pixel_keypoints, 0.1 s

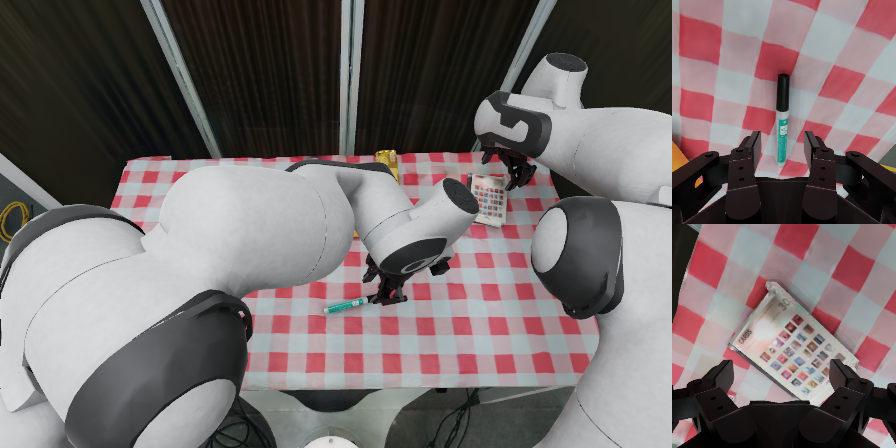R 405 -125 960, -1 49 87, 46 77 -43, 85. L 80 137 821, -33 55 77, 30 83 -47, 40. Camera 867, 0 -49 -87

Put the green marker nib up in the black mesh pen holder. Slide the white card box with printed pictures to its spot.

R682375505648401506677449502 L562555500542616498531574502
